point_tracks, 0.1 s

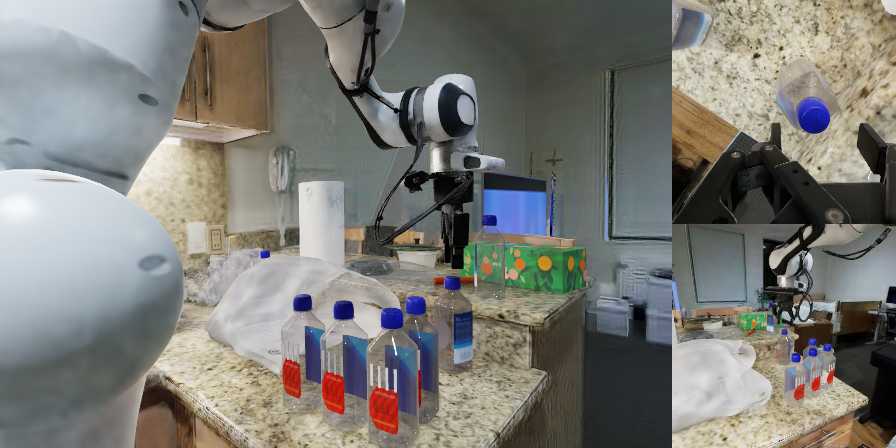R 229 74 718, 2 100 5, 11 -5 99, 61. Camera 209, -2 -100 -5
0: (453.2, 200.2, 0.712)
1: (457.7, 264.9, 0.678)
2: (449.3, 258.8, 0.758)

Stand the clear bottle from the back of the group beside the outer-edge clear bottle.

0: (452.8, 213.7, 0.714)
1: (457.2, 279.0, 0.679)
2: (448.8, 271.2, 0.760)
